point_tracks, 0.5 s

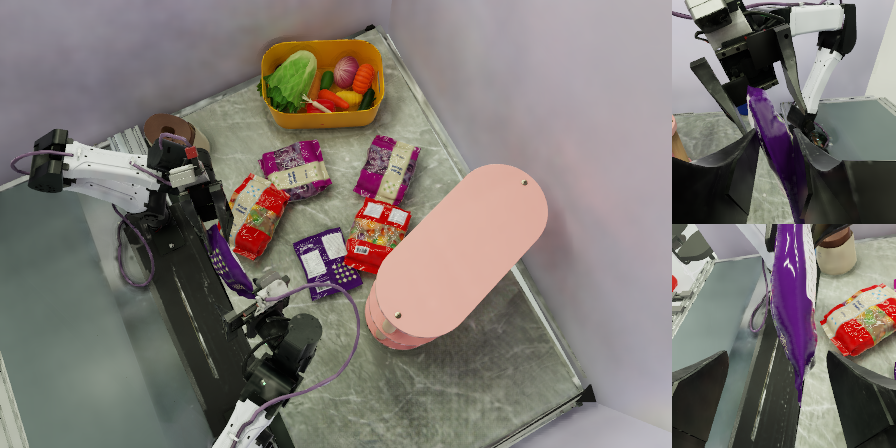R -188 135 1059, -65 -68 35, 75 -49 45, 85. L -224 38 1040, 29 80 -53, -95 29 -9, 28. Camera 1372, 0 -29 -96
0: (276.5, 340.7, 1.016)
1: (215.3, 309.2, 1.035)
2: (260.7, 279.5, 1.082)
10: (207.1, 195.2, 1.104)
11: (205.3, 247.6, 1.038)
12: (230.0, 240.1, 1.042)

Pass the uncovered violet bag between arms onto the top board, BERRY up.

0: (275.7, 331.4, 1.021)
1: (216.1, 297.2, 1.039)
2: (262.4, 269.7, 1.085)
10: (207.2, 195.1, 1.104)
11: (212.6, 245.2, 1.039)
12: (222.8, 242.1, 1.041)
